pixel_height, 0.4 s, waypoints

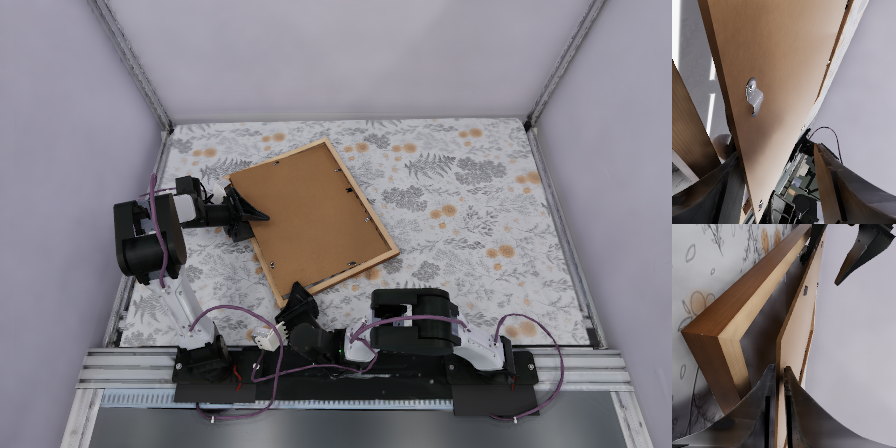R -118 920 335, -58 24 78, -7 -97 25, 7. L -214 910 513, 80 50 33, 41 -86 31, 51. Camera 959, -2 87 49, 100 2 0

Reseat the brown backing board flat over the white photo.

R293289042499498502496 L259221040496500531501
